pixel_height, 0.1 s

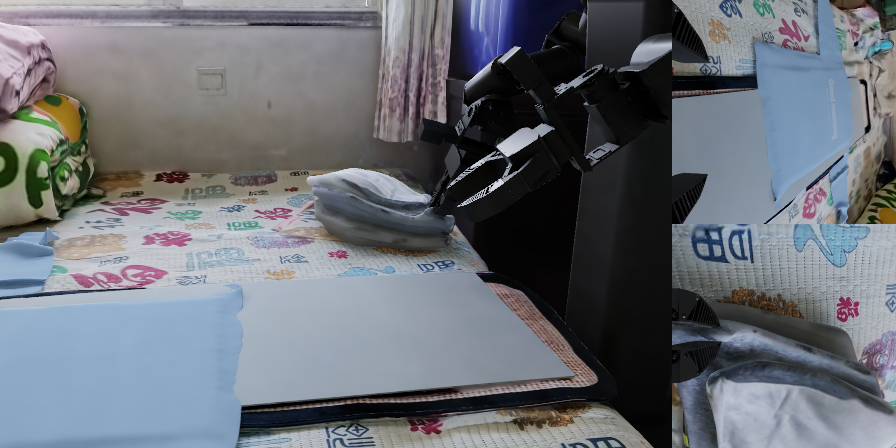R 220 393 1374, -37 88 30, -6 -34 94, 13. L 146 238 821, -81 59 2, 3 1 100, 94. Camera 494, 0 30 95, 100 0 0

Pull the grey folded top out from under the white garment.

R438209101500500500487
